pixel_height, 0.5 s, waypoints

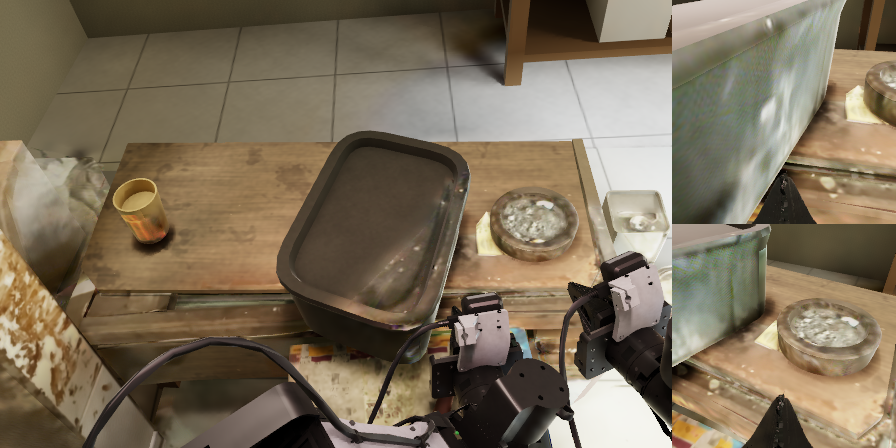R 196 648 419, -36 21 91, 93 0 37, 0. L 58 681 417, -14 16 98, 99 6 13, 0. Camera 722, -10 76 65, 99 13 0

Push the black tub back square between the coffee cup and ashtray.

R542286067499503499500 L403318058503503496500
